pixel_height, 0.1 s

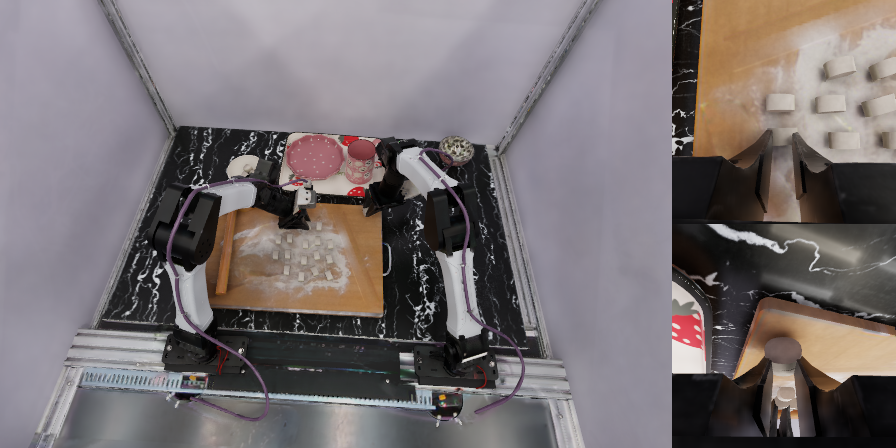R 121 896 577, -14 99 -5, 29 -1 -96, 18. L -62 886 524, 82 57 -2, -4 2 -100, 18. Camera 934, 2 86 51, 100 -2 0

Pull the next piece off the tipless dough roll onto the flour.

R368212034500501500482 L306227040496501499482
